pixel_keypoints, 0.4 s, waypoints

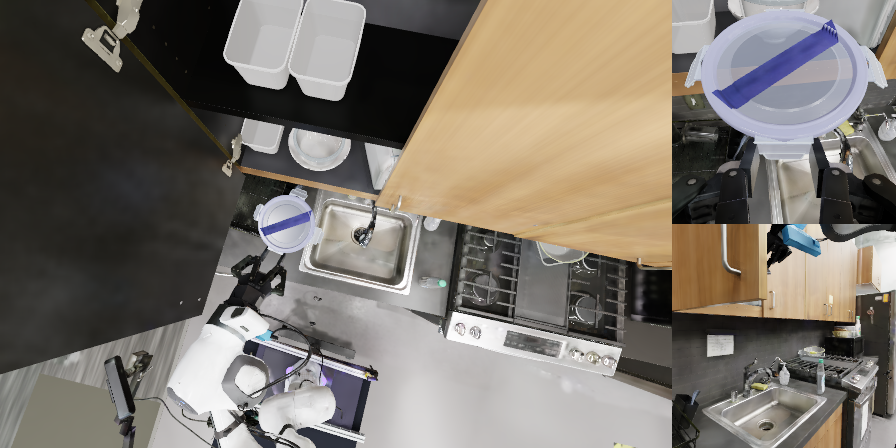R -157 79 705, 33 -68 65, 93 37 -9, 41. Camera 1379, 0 -18 -98

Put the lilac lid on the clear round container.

R415563442437497425446502430
